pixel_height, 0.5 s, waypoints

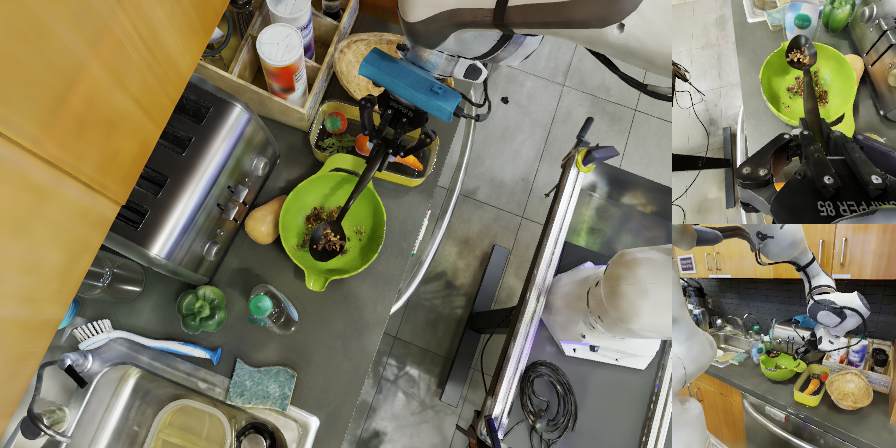R 70 716 271, -34 75 -57, -83 6 56, 18. Camera 871, 0 97 22, 100 0 0

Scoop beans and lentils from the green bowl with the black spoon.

R378158160500498502482
